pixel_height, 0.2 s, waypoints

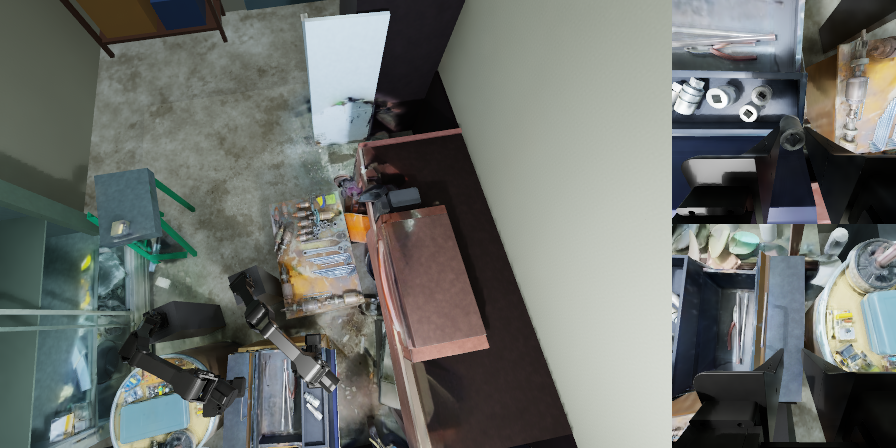R -415 1171 -274, 1 91 -41, -100 -2 -9, 20. L -90 1245 -161, -3 100 2, -7 -2 100, 23. Camera 1458, 0 95 31, 100 0 0

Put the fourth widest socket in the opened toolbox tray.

R224394287500500500499 L316360183499501499477
